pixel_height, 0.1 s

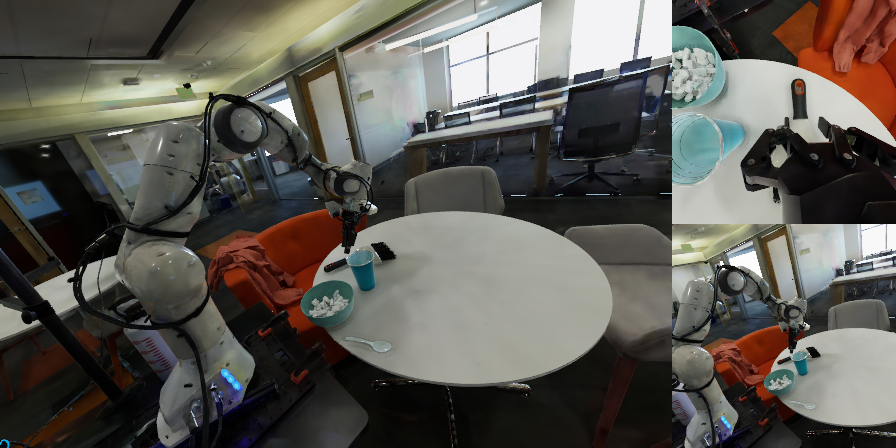R -80 467 878, -42 91 -7, -17 0 99, 56. Camera 550, -10 37 92, 97 25 0

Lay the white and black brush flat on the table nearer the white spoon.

R344255050500499500501
